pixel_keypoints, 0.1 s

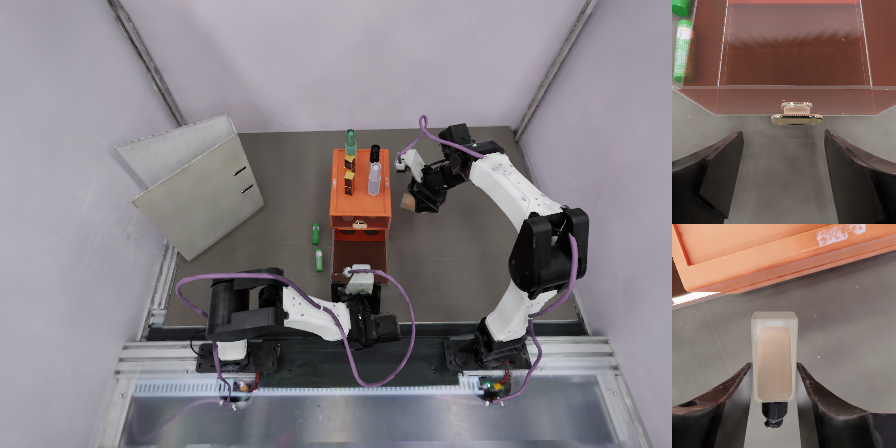R 218 -57 925, -52 27 81, 31 -82 48, 32. L 52 173 920, 4 -55 83, 100 -1 -5, 65. Camera 924, -4 -51 -86

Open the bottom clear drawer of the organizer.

R617444500581473508582464492 L509657457526605466496604466
